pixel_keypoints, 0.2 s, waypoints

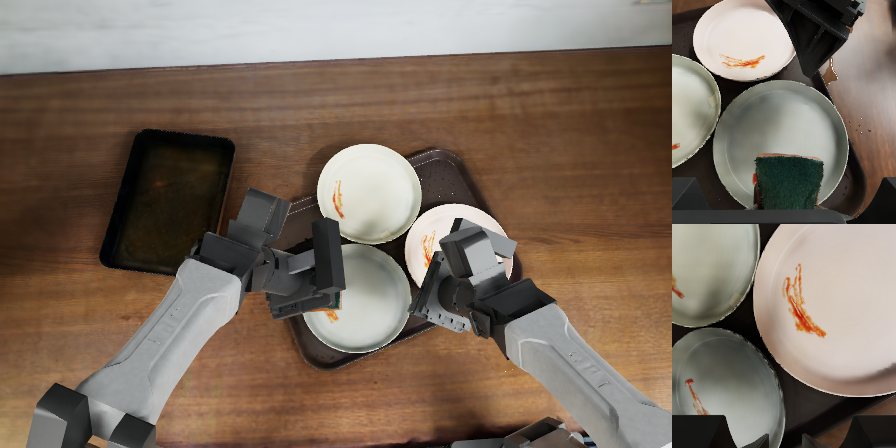R 133 140 873, -24 0 97, 90 38 22, 28. L -44 103 845, 61 23 75, 10 93 -37, 44. Camera 926, 1 -36 -93

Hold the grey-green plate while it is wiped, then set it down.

R614651508569622508593636506 L416582505474610513473592494
